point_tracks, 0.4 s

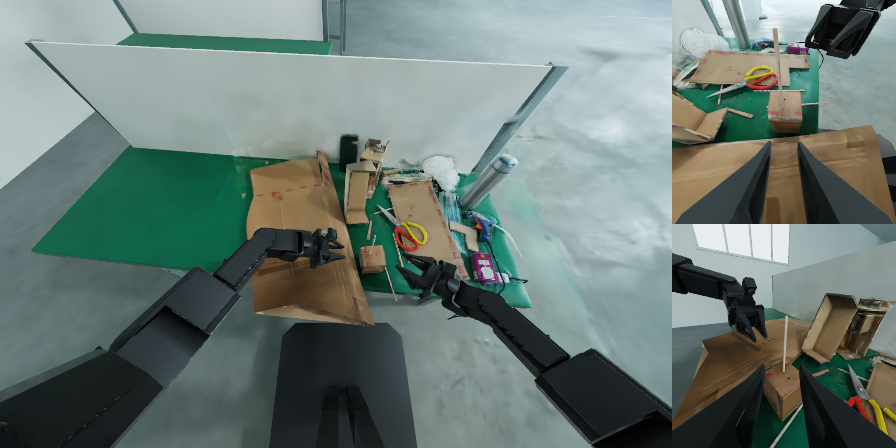R 187 105 562, -81 -51 29, 59 -71 39, 39. L 15 86 615, 85 18 49, 10 86 -50, 30. Base. Camera 701, 0 -50 -86
0: (444.9, 287.7, 0.527)
1: (398.2, 270.4, 0.551)
2: (407.8, 253.7, 0.574)
10: (304.4, 247.1, 0.556)
11: (341.9, 259.9, 0.602)
12: (340.1, 244.6, 0.627)
base: (0.000, 0.000, 0.000)

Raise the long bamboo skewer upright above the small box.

0: (447.4, 290.1, 0.524)
1: (400.2, 272.7, 0.549)
2: (409.9, 255.8, 0.573)
10: (302.6, 247.0, 0.554)
11: (340.2, 259.8, 0.601)
12: (338.4, 244.6, 0.626)
